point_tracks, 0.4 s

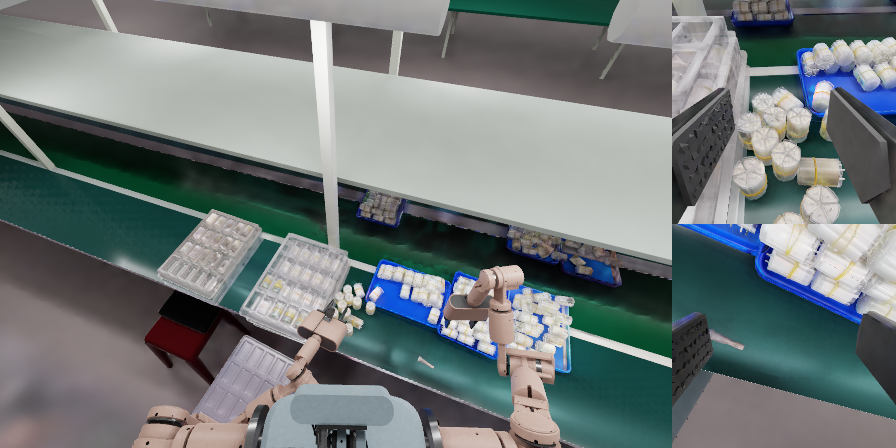R 452 369 1177, 4 64 77, 100 0 -5, 82. L 10 318 1225, 41 -37 83, 90 32 -31, 52. Camera 1343, -3 -63 -77
0: (467.9, 309.9, 1.085)
1: (444.8, 324.0, 1.180)
2: (473.0, 324.3, 1.175)
10: (324.8, 327.0, 1.125)
11: (347.3, 310.7, 1.214)
12: (330.3, 303.3, 1.236)

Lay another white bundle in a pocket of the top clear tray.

0: (467.9, 309.9, 1.085)
1: (444.8, 323.9, 1.180)
2: (472.9, 324.2, 1.175)
10: (327.6, 352.1, 1.158)
11: (349.1, 334.5, 1.247)
12: (332.5, 326.6, 1.268)
